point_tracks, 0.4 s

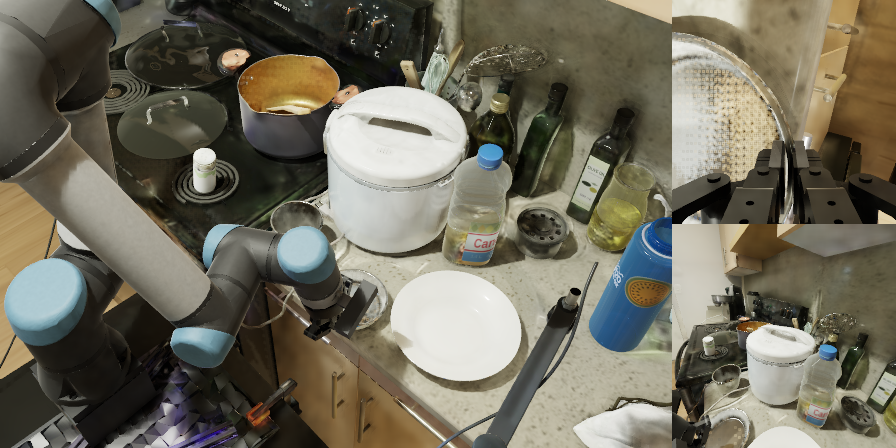R -2 173 1111, 14 47 87, -52 79 -34, 4. Camera 925, 0 -67 -74
0: (324.2, 295.8, 1.006)
1: (338.2, 314.6, 1.115)
2: (331.3, 325.7, 1.107)

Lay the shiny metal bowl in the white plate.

0: (318.1, 278.5, 0.973)
1: (333.0, 300.5, 1.081)
2: (327.0, 310.0, 1.074)
